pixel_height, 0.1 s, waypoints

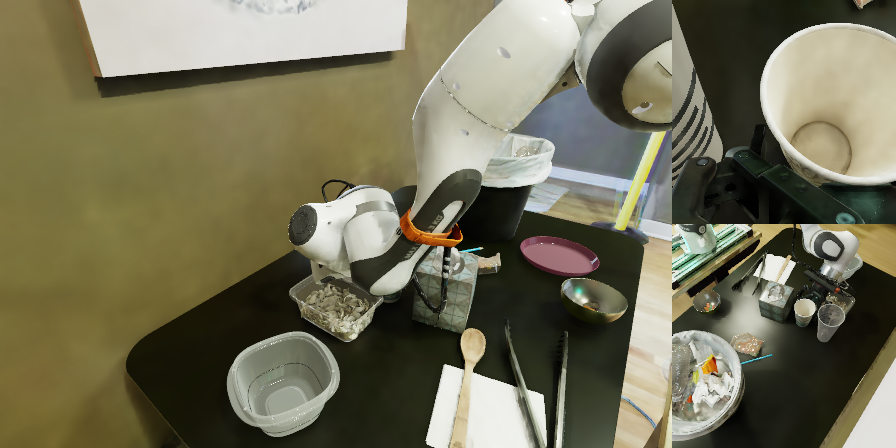R 108 504 694, 50 69 52, 72 0 -69, 88. Camera 562, -1 46 89, 100 3 0

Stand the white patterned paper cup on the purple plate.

R388275063500501500499
